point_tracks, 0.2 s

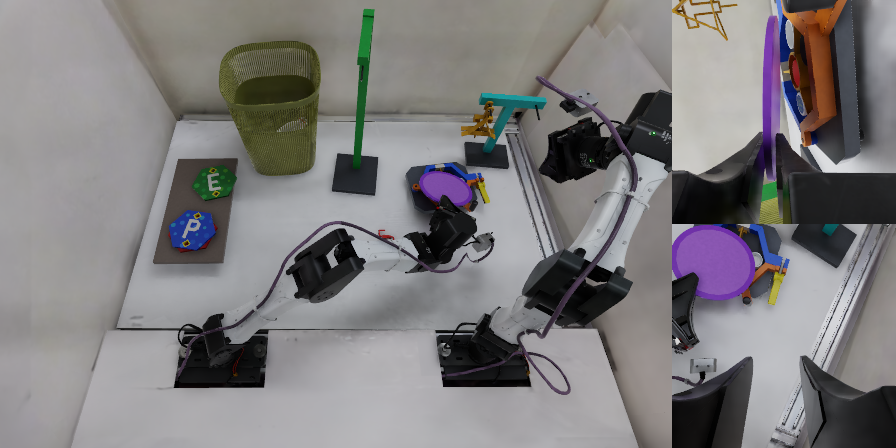R 457 -128 808, -25 -27 93, 90 -41 13, 39. L 291 -60 1011, 45 -60 66, -13 69 71, 6. Camera 943, 0 -50 -87
0: (602.5, 171.2, 0.696)
1: (539.8, 168.9, 0.804)
2: (562.9, 158.1, 0.812)
10: (433.3, 229.1, 0.932)
11: (444.2, 205.1, 1.021)
12: (447.5, 197.8, 1.002)

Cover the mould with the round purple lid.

0: (602.4, 171.2, 0.696)
1: (539.7, 168.8, 0.804)
2: (563.1, 158.0, 0.811)
10: (430.7, 235.0, 0.954)
11: (438.7, 216.6, 1.059)
12: (447.2, 198.5, 1.011)
